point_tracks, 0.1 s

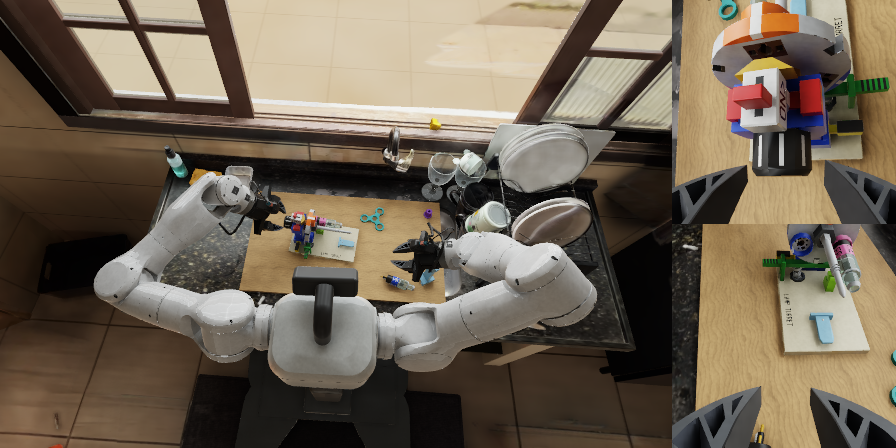R 179 99 1122, -72 9 69, 26 -88 39, 28. L -173 -15 1201, 51 28 82, -17 96 -22, 54. Camera 1209, 1 -47 -88
0: (433.0, 256.4, 1.039)
1: (395.0, 265.2, 1.113)
2: (398.2, 250.2, 1.131)
10: (255.6, 207.3, 1.103)
11: (279.0, 230.4, 1.193)
12: (283.7, 208.1, 1.209)

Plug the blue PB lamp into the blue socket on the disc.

0: (441.2, 269.6, 1.023)
1: (402.7, 273.9, 1.103)
2: (406.7, 258.3, 1.117)
10: (255.7, 207.2, 1.103)
11: (279.0, 230.4, 1.193)
12: (283.8, 208.0, 1.209)
